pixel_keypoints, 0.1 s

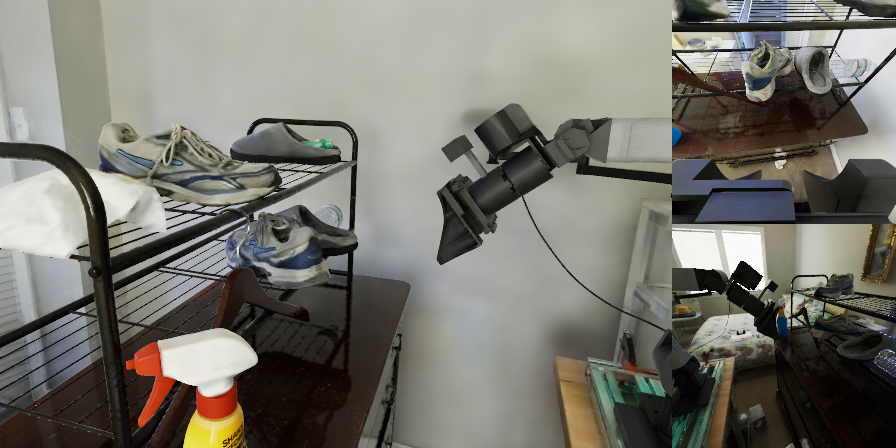R 183 46 722, -71 52 47, 40 -24 88, 62. Camera 453, 3 -96 -27

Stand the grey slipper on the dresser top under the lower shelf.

R647476590580530591590512576
